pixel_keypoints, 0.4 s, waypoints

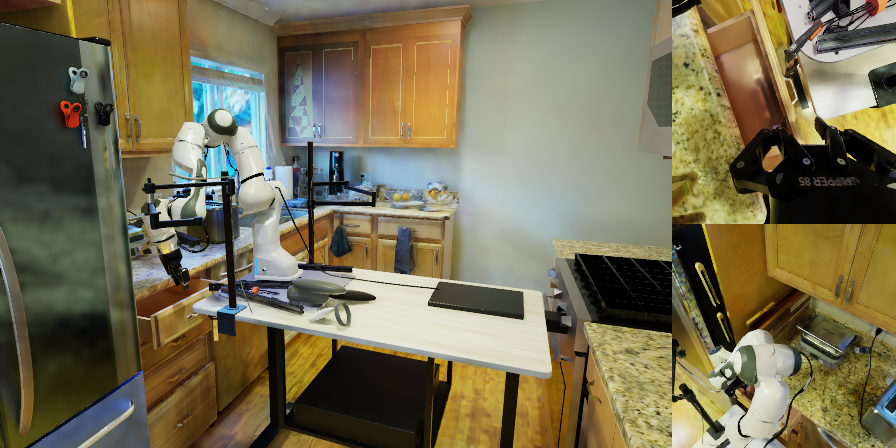R -580 231 1649, 14 86 48, 76 22 -61, 50. Camera 578, 0 -98 -20

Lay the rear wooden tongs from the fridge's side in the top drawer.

R319525490334562488331573467
